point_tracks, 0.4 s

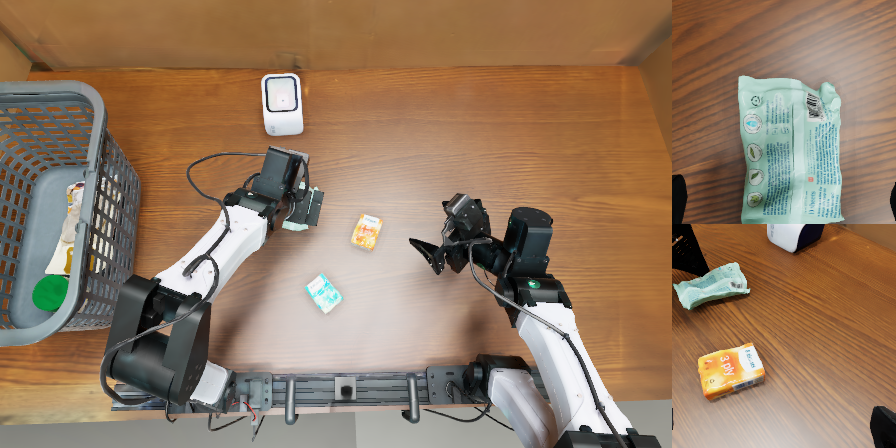R 181 0 792, -65 -42 64, 68 -69 25, 96. L -90 -57 872, 9 -17 98, 98 22 -5, 91. Camera 896, 2 -32 -95
0: (488.0, 253.6, 0.715)
1: (412.3, 245.8, 0.777)
2: (451.1, 203.4, 0.806)
10: (279.6, 203.9, 0.754)
11: (318.7, 202.4, 0.869)
12: (266.6, 191.0, 0.875)

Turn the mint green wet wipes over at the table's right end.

0: (488.0, 253.6, 0.715)
1: (412.1, 246.1, 0.777)
2: (451.2, 203.3, 0.806)
10: (285.4, 201.4, 0.798)
11: (322.6, 202.0, 0.913)
12: (272.9, 189.6, 0.920)
